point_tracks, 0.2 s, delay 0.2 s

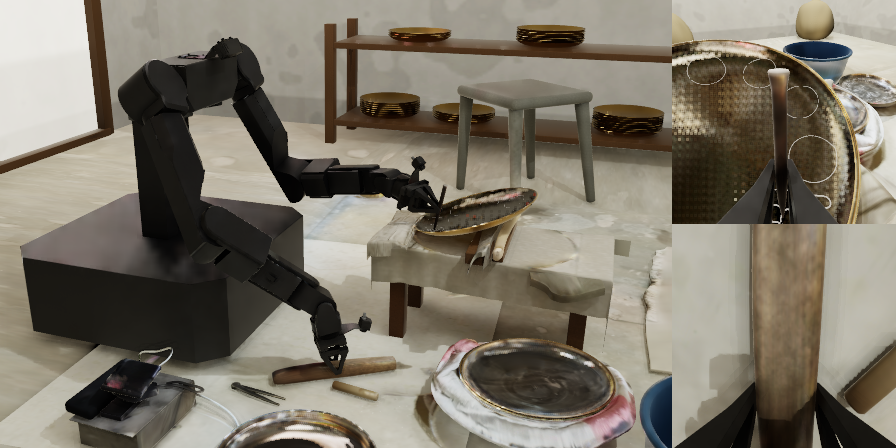R -1 341 1795, 18 91 37, 22 33 -92, 43. L 260 -40 1918, 69 45 -56, -70 25 -66, 9. Camera 963, 0 -94 -34
0: (326.1, 322.4, 1.751)
1: (332.6, 358.9, 1.824)
2: (338.3, 372.0, 1.766)
10: (402.5, 188.8, 1.985)
11: (433.6, 209.9, 1.908)
12: (440.6, 207.2, 1.927)

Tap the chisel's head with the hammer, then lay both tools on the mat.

0: (324.1, 316.1, 1.749)
1: (332.3, 357.2, 1.803)
2: (334.1, 361.3, 1.784)
10: (402.5, 188.8, 1.985)
11: (434.7, 209.4, 1.911)
12: (439.5, 207.6, 1.924)
